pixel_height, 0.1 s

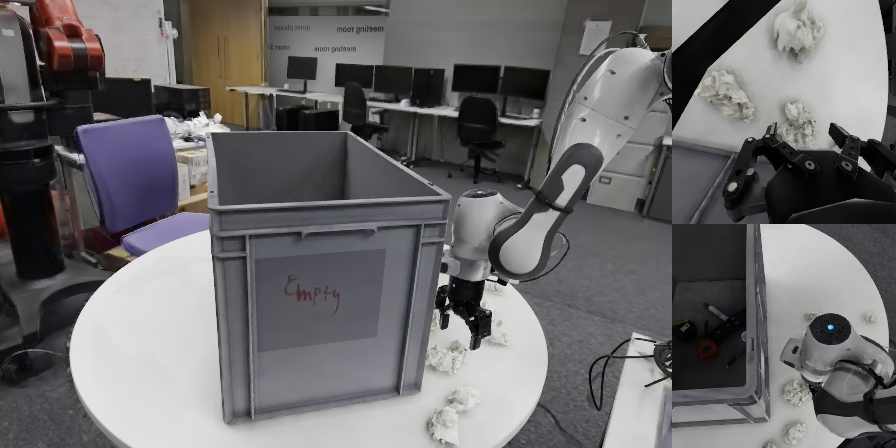R 302 599 837, 1 100 -3, 51 -3 -86, 87. Camera 649, 2 37 93, 100 -5 0

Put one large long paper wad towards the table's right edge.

R455346030503502501501
